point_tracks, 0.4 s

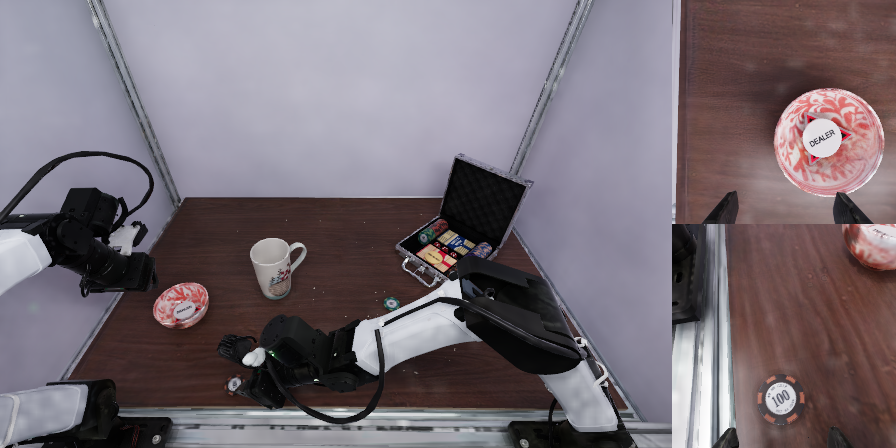R -168 290 599, -78 37 50, 19 -63 76, 54. L -400 121 642, -1 45 89, 100 -2 2, 57. Camera 652, 0 -77 -63
0: (292.6, 368.0, 0.539)
1: (239.4, 397.0, 0.571)
2: (255.2, 358.2, 0.627)
10: (101.2, 263.4, 0.535)
11: (158.8, 282.9, 0.643)
12: (120.7, 283.7, 0.641)

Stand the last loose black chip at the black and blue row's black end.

0: (291.3, 368.3, 0.537)
1: (237.1, 397.8, 0.567)
2: (253.2, 358.8, 0.624)
10: (101.0, 263.4, 0.535)
11: (158.6, 282.9, 0.643)
12: (120.7, 283.8, 0.641)
